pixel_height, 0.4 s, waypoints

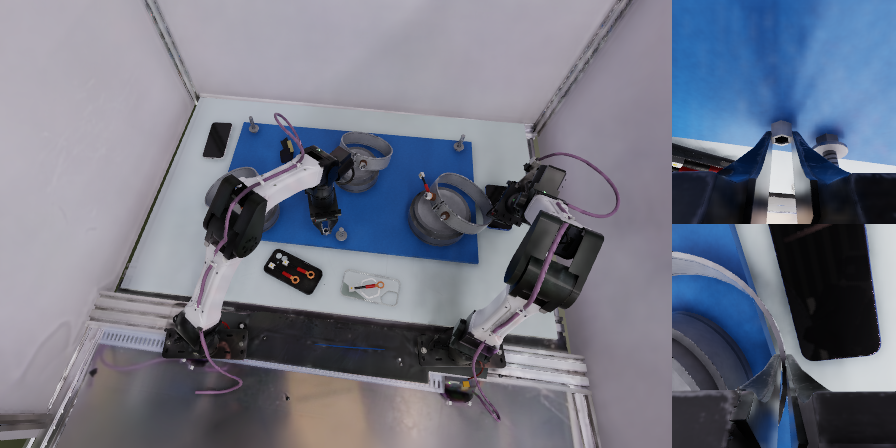R 419 881 498, -2 81 59, 87 30 -39, 5. L -40 905 467, 0 100 0, 99 0 15, 15. Camera 937, -1 88 47, 100 1 0

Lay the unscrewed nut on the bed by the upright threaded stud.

R493213056499499500495 L325227035501499499485
